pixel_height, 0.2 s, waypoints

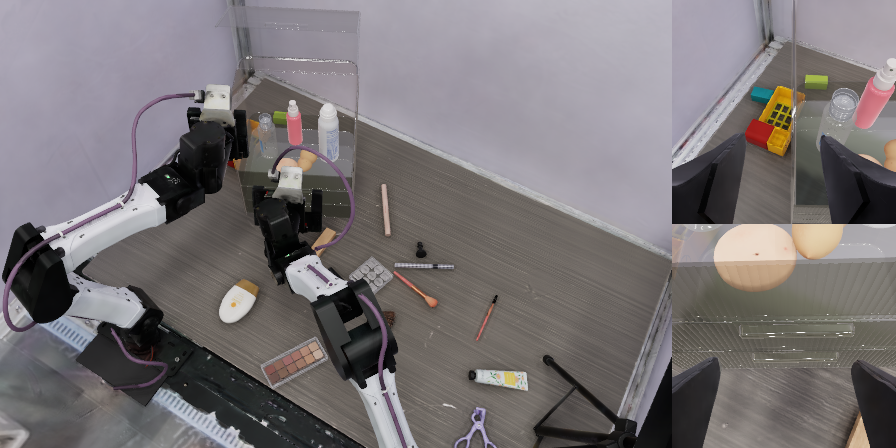R -95 1115 779, 7 27 96, 100 1 -7, 89. L -213 928 831, 5 15 99, 100 2 -6, 51. Camera 1215, 0 84 54, 100 0 0

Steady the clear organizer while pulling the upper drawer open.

R293203098499500499501 L229123292501502499499
